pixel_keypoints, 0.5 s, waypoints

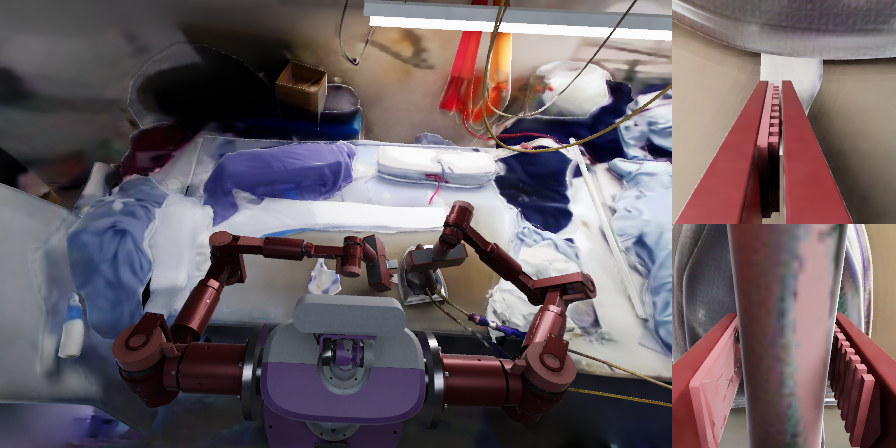R 293 146 1181, 2 39 92, 99 -14 3, 32. L 181 171 1239, 46 41 79, 8 87 -49, 0. Camera 1179, 3 -49 -87

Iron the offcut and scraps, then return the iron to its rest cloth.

R599552502588569502593568501 L540558500
